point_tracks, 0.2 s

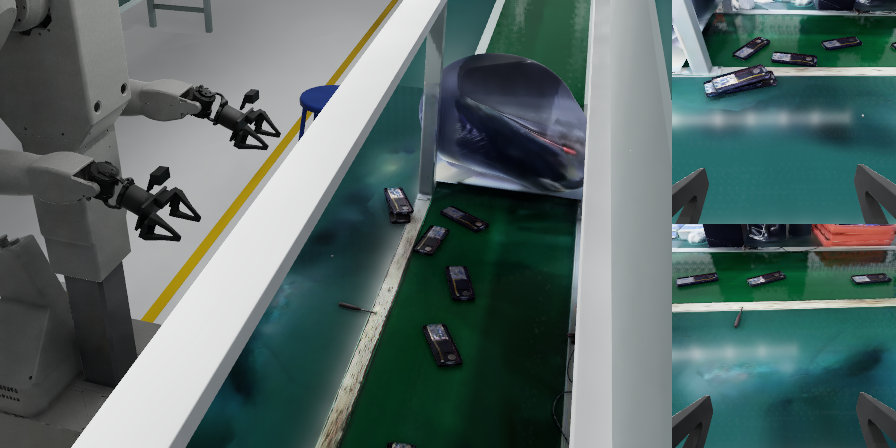R -323 6 1801, 88 46 -8, -32 48 -81, 89. L -174 -223 2213, 88 48 -6, -31 46 -83, 89. Base. Head 0 38. Camera 1150, 0 -86 -51
0: (137.7, 200.9, 1.810)
1: (197.5, 214.7, 1.845)
2: (173.6, 239.2, 1.756)
10: (230.9, 118.4, 2.220)
11: (262.3, 147.7, 2.168)
12: (277.8, 132.0, 2.258)
base: (0.000, 0.000, 0.000)
head: (0.000, 0.658)

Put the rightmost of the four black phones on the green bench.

10: (230.9, 118.3, 2.220)
11: (262.4, 147.6, 2.168)
12: (277.9, 132.0, 2.258)
base: (0.010, 0.001, 0.000)
